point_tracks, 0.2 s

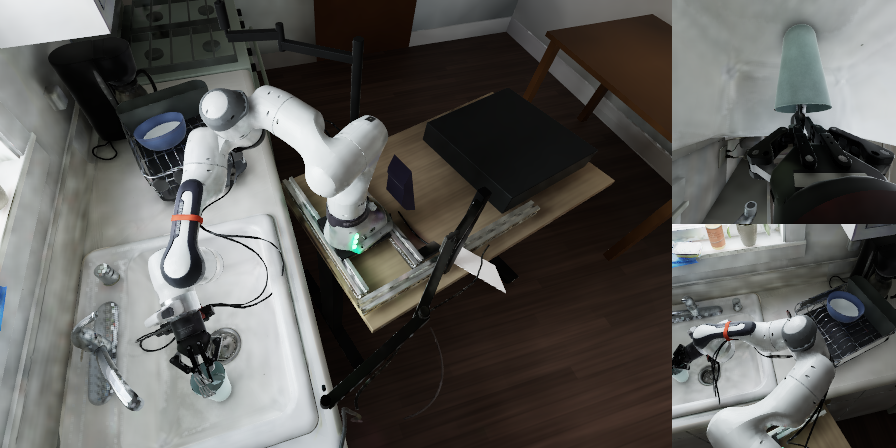R -321 387 890, 40 90 -15, 90 -36 25, 15. Camera 922, 0 -57 -82
0: (191.1, 333.4, 0.908)
1: (200.4, 382.3, 0.886)
2: (214.4, 375.6, 0.895)

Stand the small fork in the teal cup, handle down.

0: (193.0, 335.4, 0.920)
1: (204.6, 382.4, 0.900)
2: (212.5, 378.8, 0.905)
